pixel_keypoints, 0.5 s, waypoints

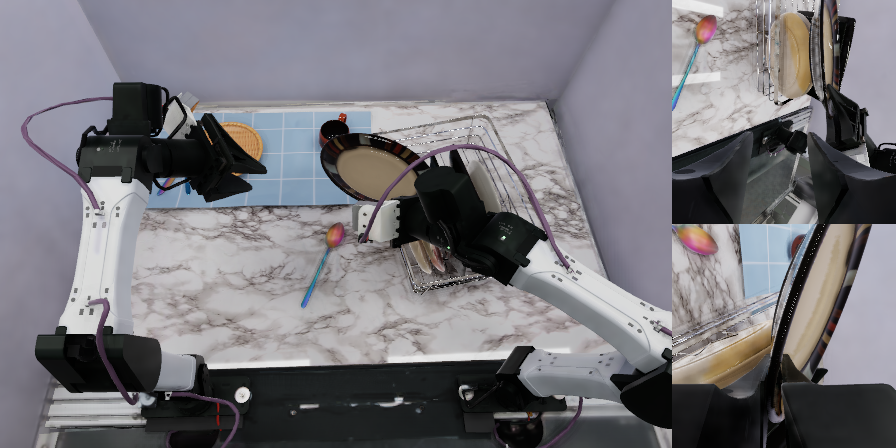R 112 -37 823, -53 -26 81, 0 -95 -31, 8. L -143 -82 766, 64 -11 76, 59 -56 -58, 46. Camera 953, 1 -50 -86

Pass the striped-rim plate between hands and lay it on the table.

R580498508533463495533447491 L348426485425407482409444480
